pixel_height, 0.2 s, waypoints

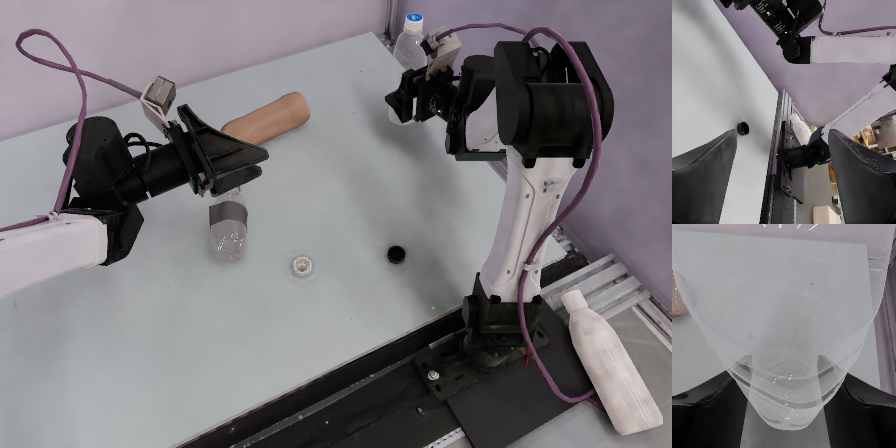R 128 610 723, -57 15 81, 82 1 58, 52. L -118 500 448, 85 2 53, 27 -88 -39, 73. Camera 700, 0 83 56, 100 0 0

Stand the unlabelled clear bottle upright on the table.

R400100069501499501459 L251159200501499501501
